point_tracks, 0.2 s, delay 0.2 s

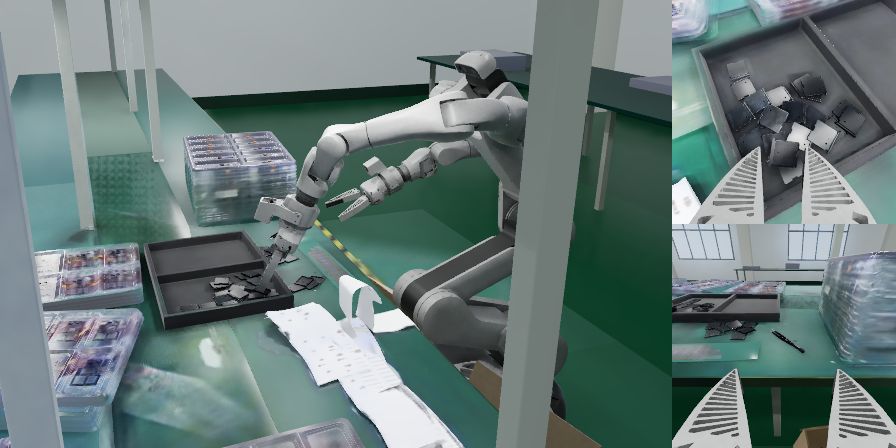R -3 -42 2270, -87 48 -14, -33 -34 88, 119. L -179 143 1775, -43 83 34, 8 -34 94, 55. Camera 794, 0 -94 -34
0: (367.3, 193.3, 2.287)
1: (342.3, 218.2, 2.209)
2: (328.1, 204.2, 2.332)
10: (284.1, 241.5, 1.734)
11: (267.1, 274.9, 1.810)
12: (261.8, 287.4, 1.740)

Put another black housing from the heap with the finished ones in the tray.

0: (367.3, 193.3, 2.287)
1: (342.4, 218.3, 2.209)
2: (328.1, 204.2, 2.332)
10: (293.0, 217.6, 1.719)
11: (275.3, 251.8, 1.797)
12: (269.9, 264.3, 1.723)
